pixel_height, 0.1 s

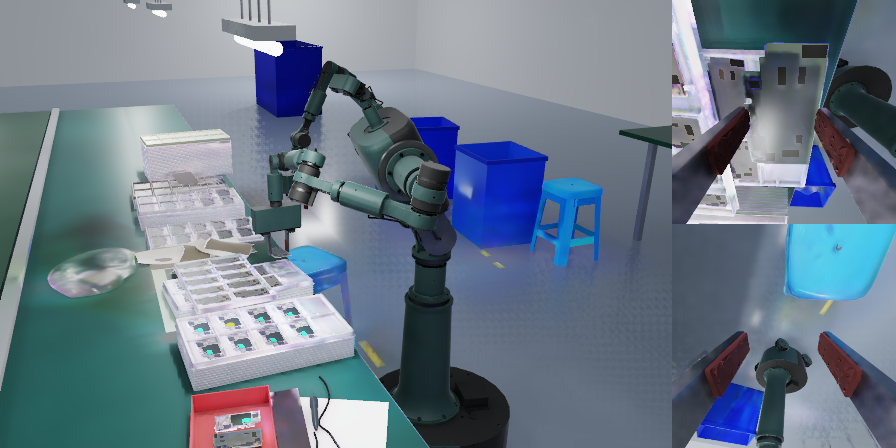R -145 827 2458, 3 100 -8, 70 4 71, 55. L -182 775 1887, 2 100 -6, 90 0 43, 49. Base. Head 11 62. Camera 871, 0 34 94, 100 0 0

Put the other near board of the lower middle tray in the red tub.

R300208043500500500499 L278247104500500500458 B500500500
